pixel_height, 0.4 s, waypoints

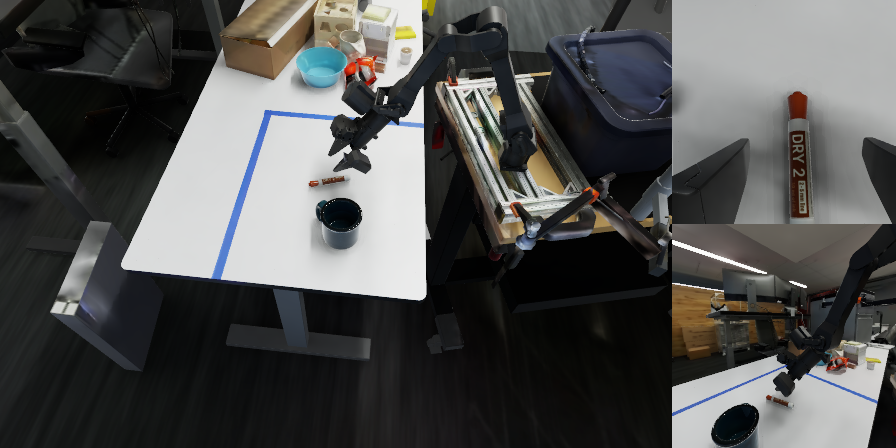R -2 821 796, -65 74 -16, -23 1 97, 57. Camera 909, 0 81 58, 100 0 0

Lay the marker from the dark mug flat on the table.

R336157101500499501498
